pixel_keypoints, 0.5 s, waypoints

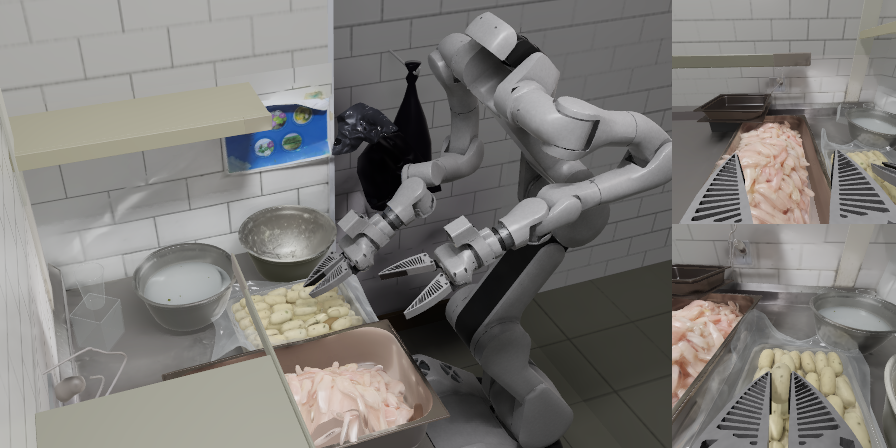R -57 155 1895, -75 66 -1, -45 -51 73, 24. L 126 147 1658, -88 46 -7, -34 -54 77, 119. Camera 1345, 0 -83 -56

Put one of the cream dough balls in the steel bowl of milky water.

R433516500395566508393554506
